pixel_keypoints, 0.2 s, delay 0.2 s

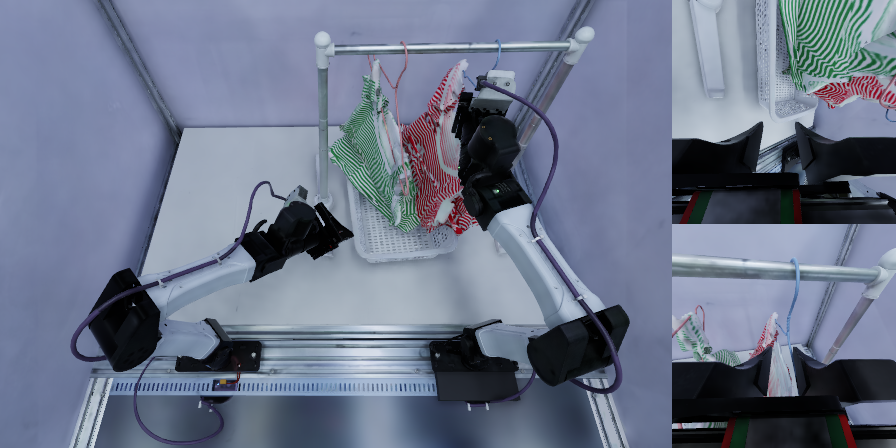R 285 -241 740, 21 -89 40, 97 13 -21, 34. L 10 33 890, 56 -24 79, 65 -46 -60, 51. Camera 951, -2 -51 -86

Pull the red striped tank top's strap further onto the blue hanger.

R643371488637293476662297479 L474542500515509498494531502
